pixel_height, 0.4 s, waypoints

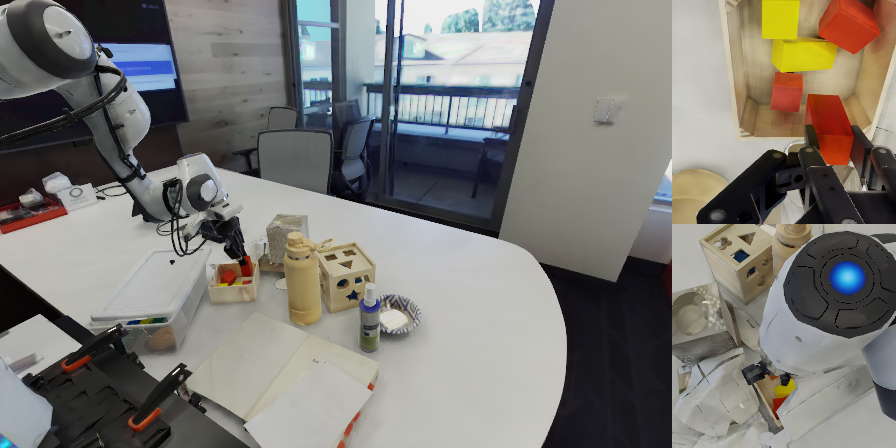R -304 553 868, 23 97 6, -10 -3 99, 29. Camera 658, -1 45 89, 100 2 0

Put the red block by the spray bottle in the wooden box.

R245265076502501500471
